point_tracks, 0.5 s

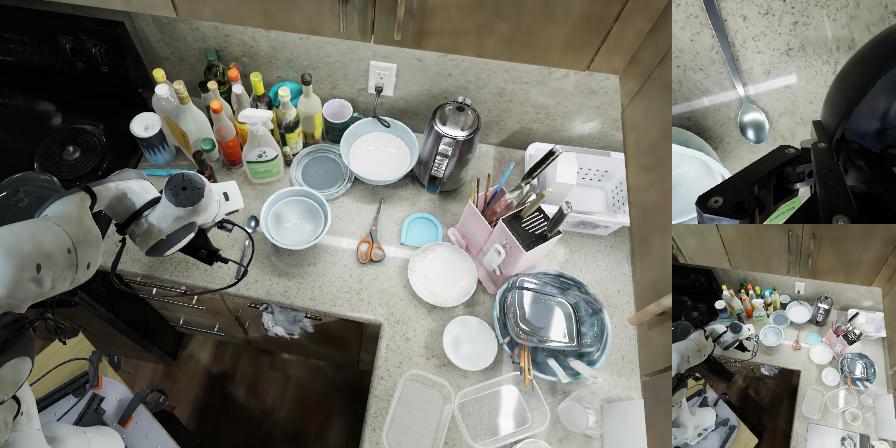R -302 -4 1221, -10 18 98, -91 -42 -1, 6. Camera 1223, -1 -46 -89
0: (205.3, 212.5, 1.104)
1: (217.9, 224.6, 1.222)
2: (208.1, 220.1, 1.221)

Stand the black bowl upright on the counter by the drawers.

0: (201.7, 212.2, 1.156)
1: (211.1, 222.1, 1.274)
2: (203.3, 219.8, 1.272)
